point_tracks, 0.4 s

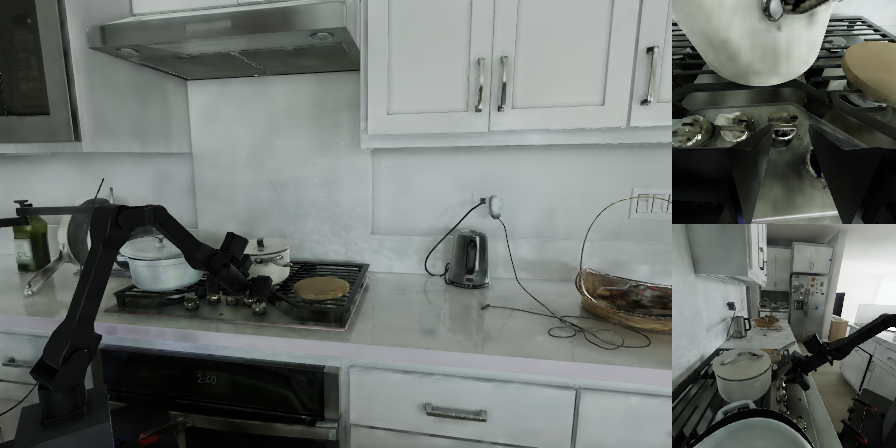R -259 209 1178, 22 48 85, 96 3 -27, 41. Camera 456, -1 -99 -17
0: (231.8, 279.2, 1.077)
1: (240.7, 292.8, 1.187)
2: (258.9, 294.4, 1.170)

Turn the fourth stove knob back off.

0: (234.9, 277.3, 1.094)
1: (243.5, 290.9, 1.204)
2: (261.3, 292.5, 1.188)
